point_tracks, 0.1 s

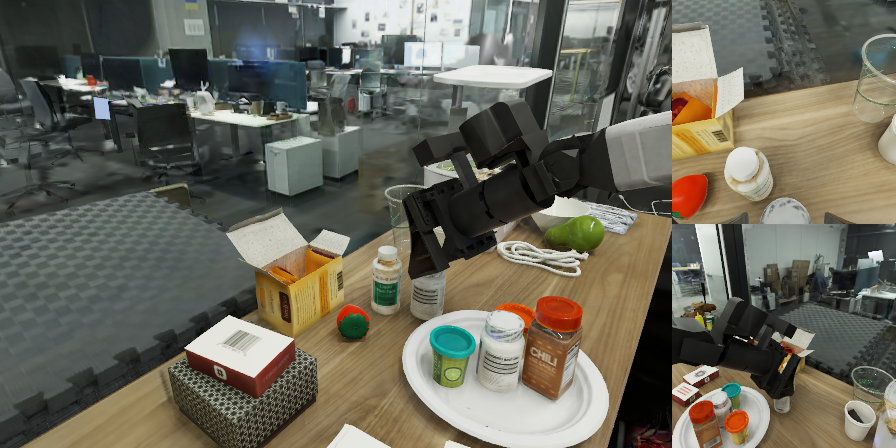R 133 58 610, -50 32 81, 78 -25 58, 64. Camera 374, -1 -92 -39
0: (500.5, 241.1, 0.513)
1: (411.2, 275.4, 0.585)
2: (450.6, 256.7, 0.634)

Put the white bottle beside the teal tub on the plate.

0: (500.5, 241.1, 0.513)
1: (413.8, 274.2, 0.588)
2: (448.4, 257.7, 0.631)
